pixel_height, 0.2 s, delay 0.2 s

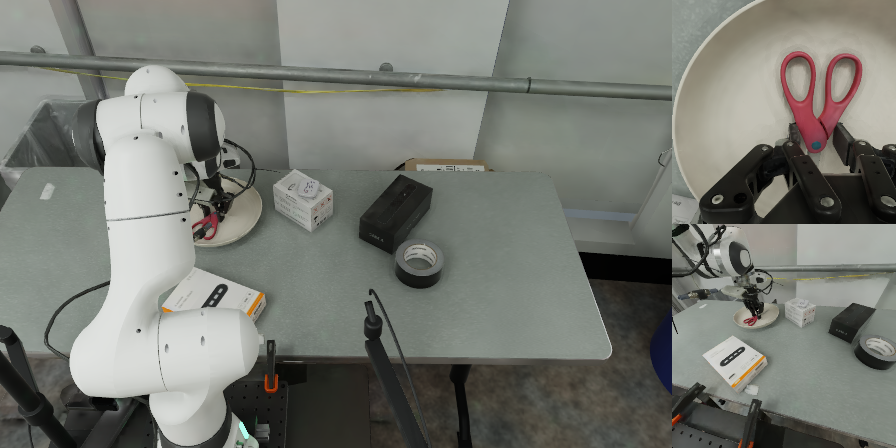R -321 1095 1049, 0 100 -1, -92 1 38, 35. Camera 1116, 0 73 68, 100 0 0

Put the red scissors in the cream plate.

R214215021500500500470
